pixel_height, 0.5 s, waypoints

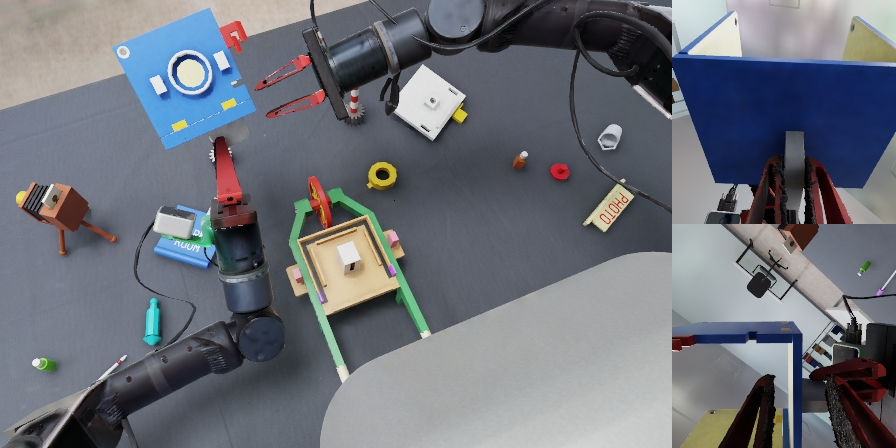R -77 461 371, -92 27 -28, 39 63 -67, 25. L -130 466 304, -13 -64 76, 24 -76 -60, 10. Camera 783, 0 91 41, 100 0 0

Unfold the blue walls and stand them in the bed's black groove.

R246107319501500502501 L223148319500500500490
